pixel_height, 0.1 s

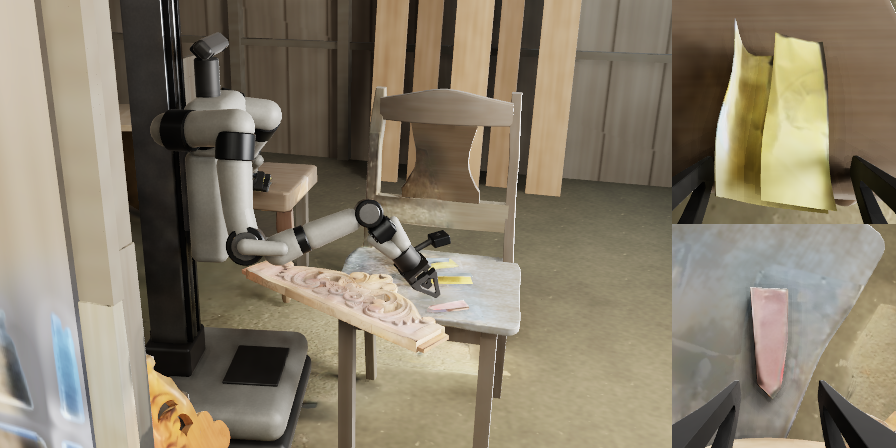R 227 762 1644, 59 79 16, 26 -1 -97, 49. L -294 833 2685, 18 58 80, 97 1 -22, 86. Camera 827, 0 34 94, 100 0 0

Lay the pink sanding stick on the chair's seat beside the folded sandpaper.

R434293049500500500499 L256185003500500500501
